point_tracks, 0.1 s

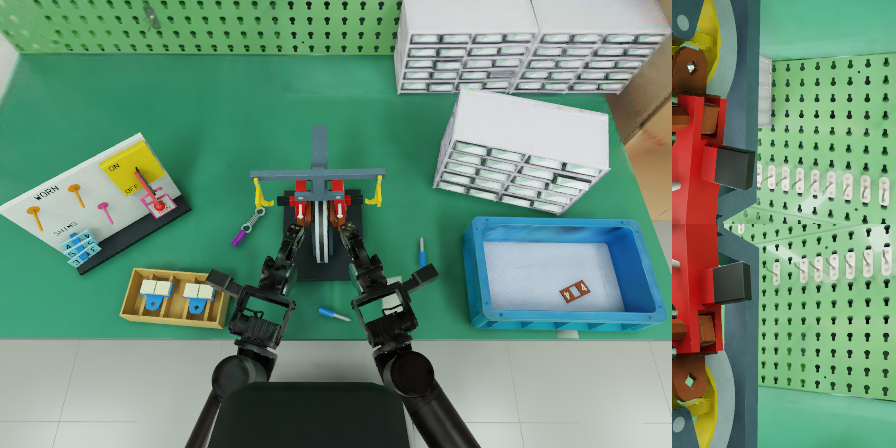R 23 15 887, -37 -84 40, 0 43 90, 15. L -81 17 885, 31 -86 40, 0 -42 -91, 15. Camera 990, 0 -43 -90
0: (370.5, 283.1, 0.839)
1: (347.4, 227.8, 0.871)
2: (347.0, 234.9, 0.903)
10: (275.6, 285.4, 0.837)
11: (296.2, 228.8, 0.869)
12: (297.6, 235.6, 0.901)

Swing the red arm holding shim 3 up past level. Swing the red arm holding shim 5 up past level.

0: (379.0, 282.5, 0.836)
1: (355.4, 227.6, 0.870)
2: (354.8, 233.7, 0.898)
10: (266.6, 285.3, 0.833)
11: (287.8, 228.9, 0.868)
12: (289.2, 234.7, 0.894)
